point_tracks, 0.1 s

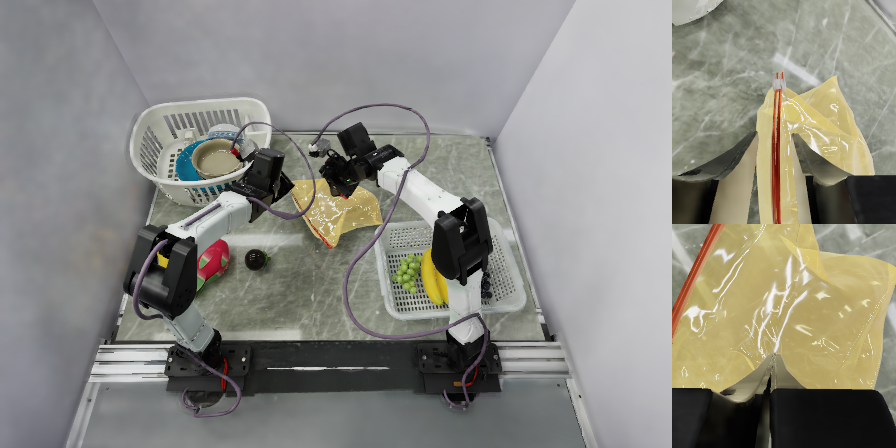R -8 -88 996, -58 12 80, 48 -75 46, 0. L -148 -110 1005, -3 -37 93, 78 -59 -21, 28. Camera 962, 1 -51 -86
0: (360.9, 182.3, 0.899)
1: (331.2, 194.3, 0.991)
2: (334.7, 189.1, 1.001)
10: (277.0, 197.4, 0.894)
11: (288.9, 178.8, 1.000)
12: (275.7, 189.5, 1.010)

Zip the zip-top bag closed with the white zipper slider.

0: (361.6, 184.8, 0.903)
1: (332.6, 196.5, 0.996)
2: (336.3, 191.3, 1.005)
10: (277.7, 192.1, 0.891)
11: (289.9, 173.0, 0.996)
12: (276.8, 183.8, 1.007)
